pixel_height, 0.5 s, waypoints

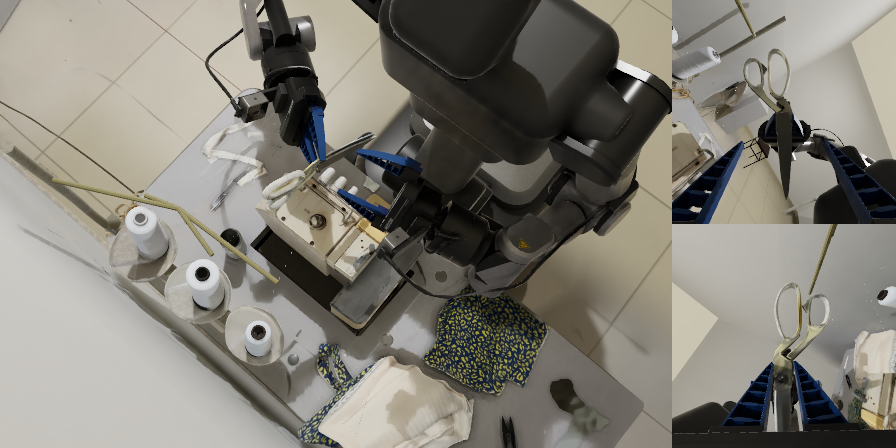R -27 1009 375, 26 -26 -93, -29 90 -33, 26. L 31 1020 354, -88 -11 46, 29 -90 32, 101. Camera 1410, 0 97 26, 100 0 0

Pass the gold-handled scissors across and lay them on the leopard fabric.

R319160401500500500474 L340166394500500501455
